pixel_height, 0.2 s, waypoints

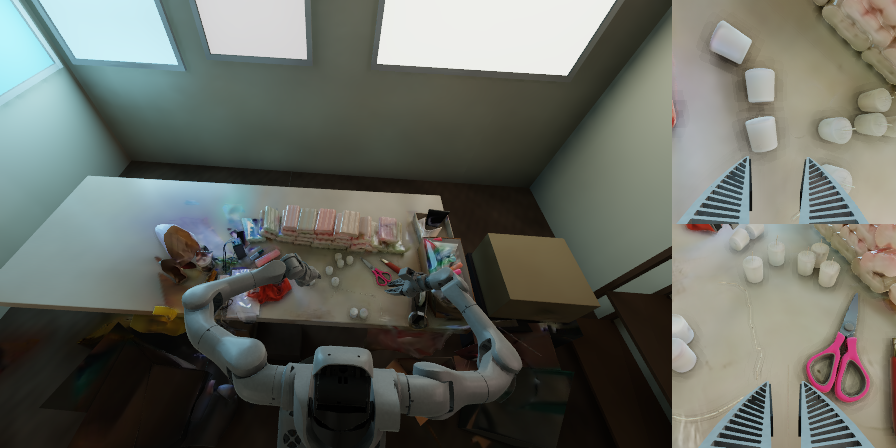R 298 1256 614, -53 80 26, 44 0 90, 28. L -71 1255 651, 21 93 30, 83 -34 45, 53. Camera 1327, 2 78 63, 100 -3 0

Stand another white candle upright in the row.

R389288071500500500502 L312279072495496500501
